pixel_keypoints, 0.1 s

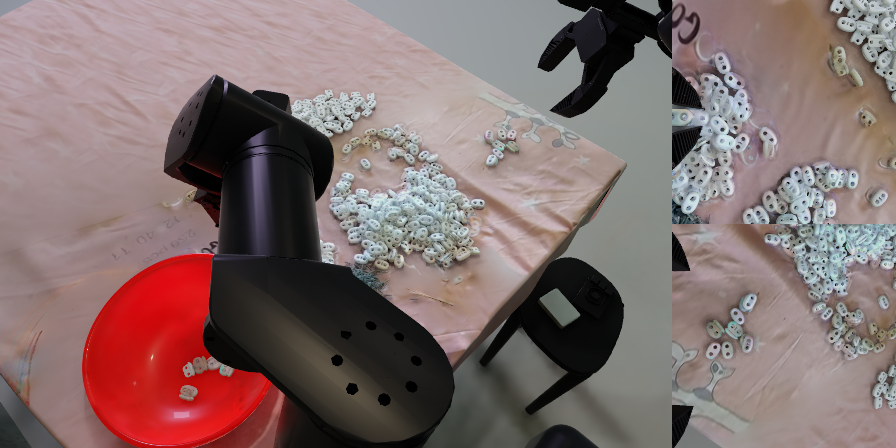R 335 -205 836, -40 47 79, 2 -85 52, 94. L -93 11 762, 7 31 95, 97 20 -14, 13. Camera 722, -1 -53 -85

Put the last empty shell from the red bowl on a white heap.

R765227500 L423475516449520513432514513
